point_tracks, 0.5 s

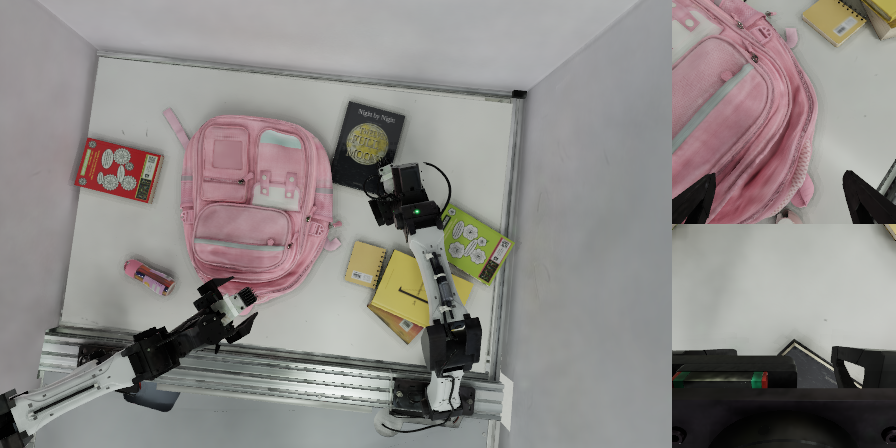R 142 -60 1117, -10 -19 98, -91 40 -2, 86. L -218 169 1030, 49 -36 79, 54 84 4, 96. Camera 1174, -1 -4 -100
0: (405.7, 207.1, 1.000)
1: (413.1, 191.1, 1.118)
2: (373.9, 208.4, 1.116)
10: (201.9, 326.1, 0.935)
11: (254.3, 319.0, 1.032)
12: (226.3, 276.8, 1.028)

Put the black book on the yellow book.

0: (381.0, 207.1, 1.002)
1: (397.2, 197.4, 1.120)
2: (354.4, 199.4, 1.120)
10: (201.9, 326.2, 0.934)
11: (254.3, 319.1, 1.032)
12: (226.3, 276.8, 1.027)
